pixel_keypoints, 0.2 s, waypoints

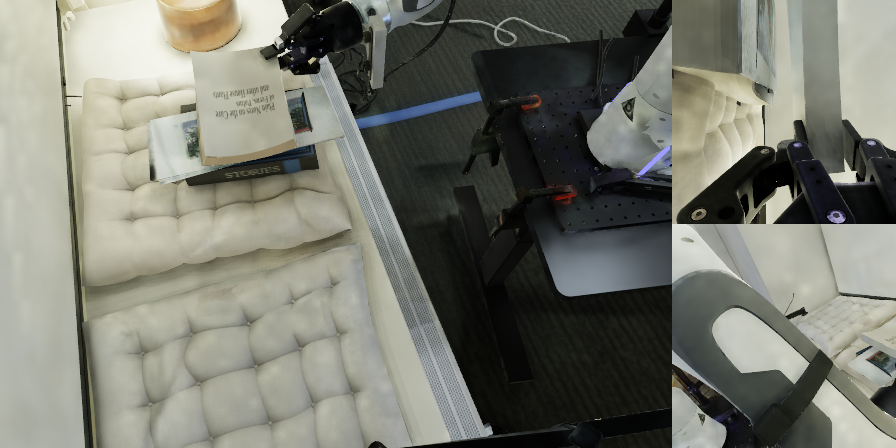R -110 -276 836, -85 46 -25, 0 -47 -89, 27. Camera 749, 0 -48 -88

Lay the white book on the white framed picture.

R497219501437264488436251516
